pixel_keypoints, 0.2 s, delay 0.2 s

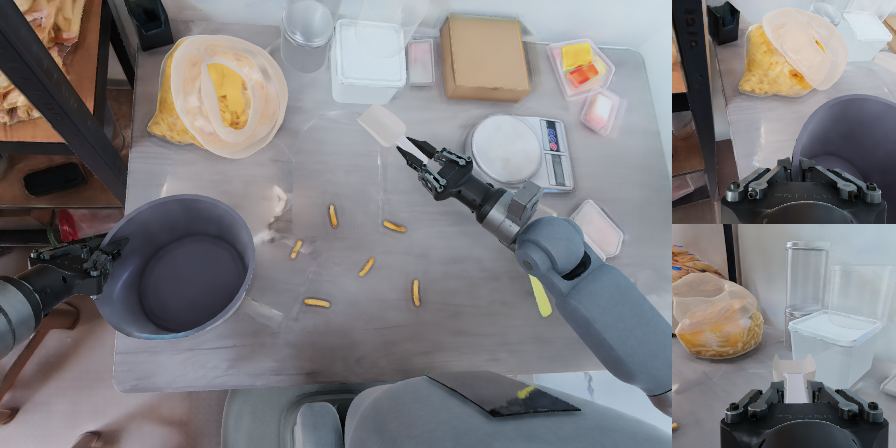R 124 -139 868, -73 -60 34, 69 -67 29, 24. L -291 23 662, 22 -34 92, 96 26 -13, 10. Camera 854, 16 -24 -96

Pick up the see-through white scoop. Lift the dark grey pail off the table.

R624441499565389503573378495 L222581495295525496283519494
